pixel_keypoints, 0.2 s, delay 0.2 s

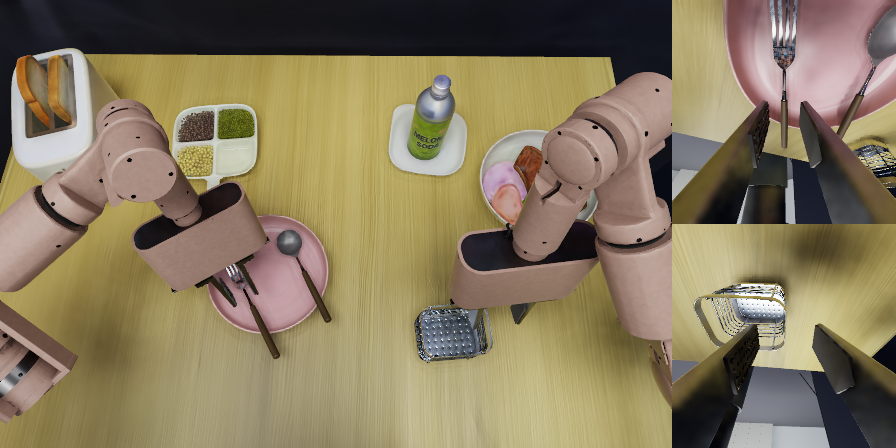R 217 124 657, 7 55 83, 99 -12 0, 51. L -146 103 743, 22 63 75, 87 -47 14, 29. Camera 802, -4 -35 -94

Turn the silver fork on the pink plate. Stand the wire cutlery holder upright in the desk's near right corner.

R676582523632645520679640518 L380541523423598520398618521
